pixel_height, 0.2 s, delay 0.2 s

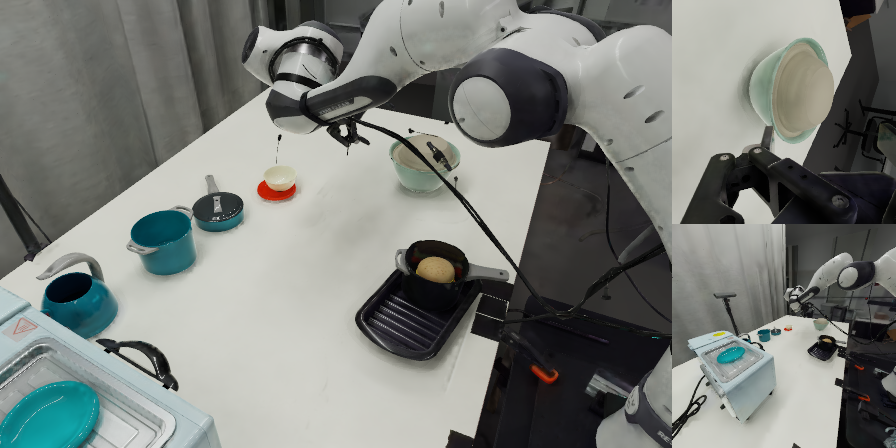R 97 498 965, 72 61 33, 56 -79 25, 87. Camera 682, 0 62 78, 100 0 0

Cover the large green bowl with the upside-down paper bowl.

done
